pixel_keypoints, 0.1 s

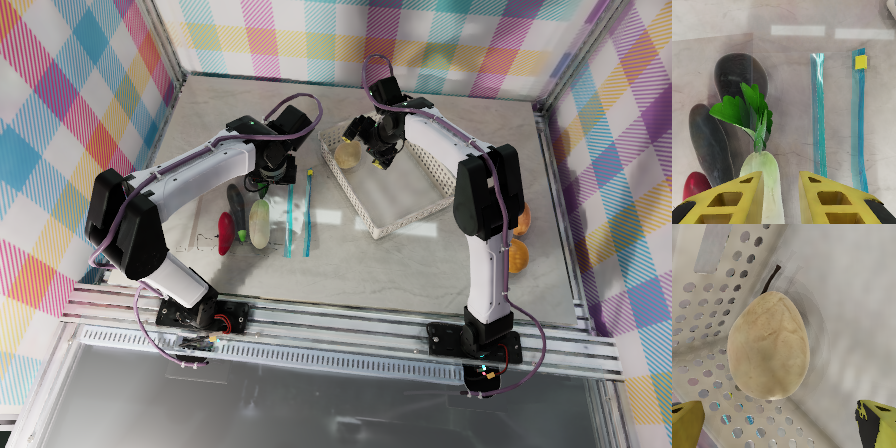R 68 -191 968, -37 11 92, 78 57 24, 82. L -145 -116 863, -15 2 99, 99 8 15, 18. Camera 860, 2 -47 -88

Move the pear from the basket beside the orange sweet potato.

R542373514505370511536413514 L437411500448426501428424500
